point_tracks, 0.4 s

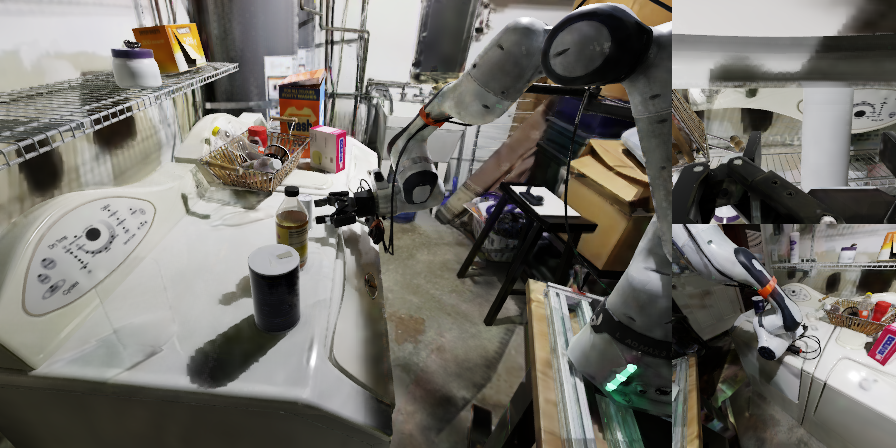R -59 -32 875, -99 16 -1, 10 52 -85, 84. Camera 468, 5 -85 -52
0: (358.1, 205.1, 0.876)
1: (313.4, 203.2, 0.919)
2: (315.0, 222.2, 0.831)

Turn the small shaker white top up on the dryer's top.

0: (392.1, 187.4, 0.856)
1: (344.5, 186.7, 0.896)
2: (350.3, 204.5, 0.808)
